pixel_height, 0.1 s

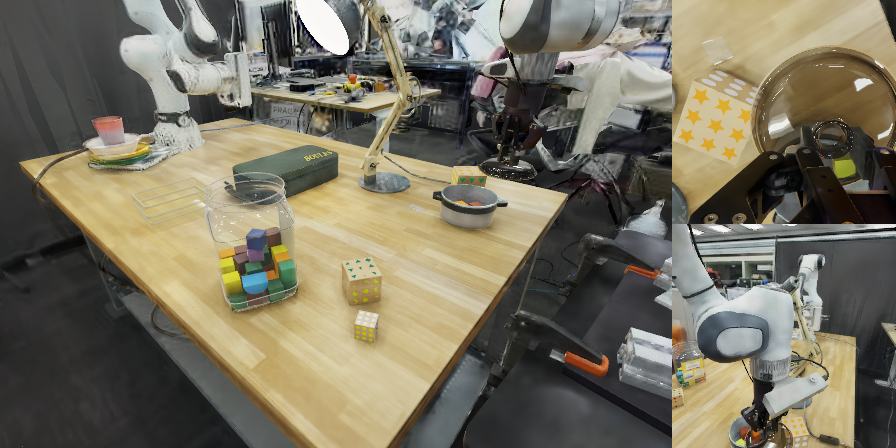R 389 262 766, -1 100 -1, 32 0 -95, 31. Camera 395, -1 49 87, 100 2 0

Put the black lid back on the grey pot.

R484159144500502500470
